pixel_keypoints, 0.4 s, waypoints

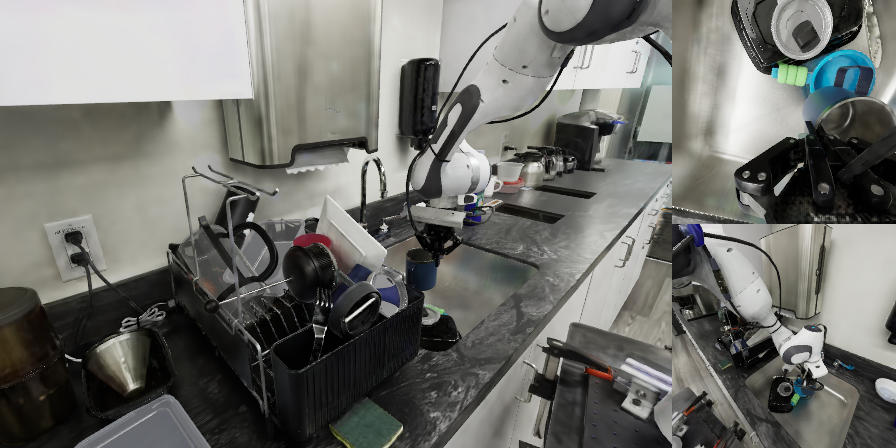R 281 105 975, 2 93 35, -85 -16 49, 5. Camera 462, -2 -94 -35

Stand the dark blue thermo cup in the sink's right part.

R626486590624542588619540583
